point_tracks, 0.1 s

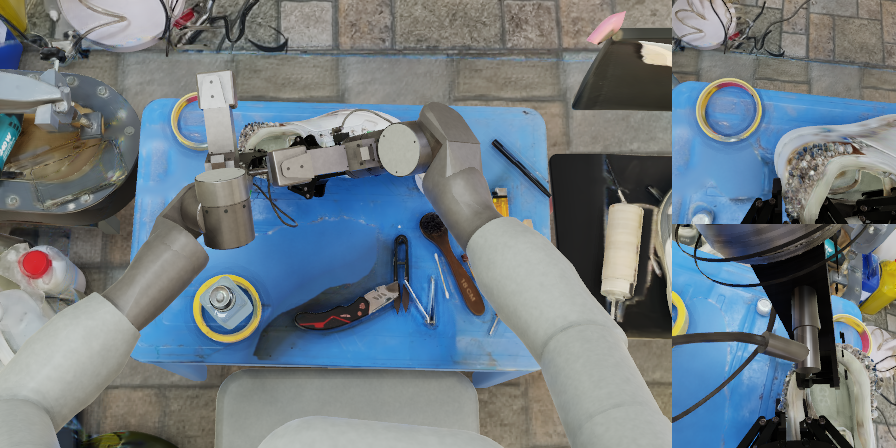R -78 -75 1238, -70 9 71, -15 -99 -2, 10. L -132 -101 1233, 3 -33 94, 99 -10 -6, 15. Camera 1281, 0 -24 -97
0: (340.3, 160.3, 1.153)
1: (284.2, 182.6, 1.239)
2: (281.1, 162.4, 1.238)
10: (233.4, 177.2, 1.119)
11: (257.0, 153.1, 1.232)
12: (233.1, 155.7, 1.234)

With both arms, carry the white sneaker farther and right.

0: (340.5, 163.1, 1.168)
1: (284.9, 181.6, 1.254)
2: (282.9, 168.2, 1.253)
10: (234.8, 181.7, 1.135)
11: (253.0, 158.7, 1.248)
12: (239.6, 160.2, 1.250)
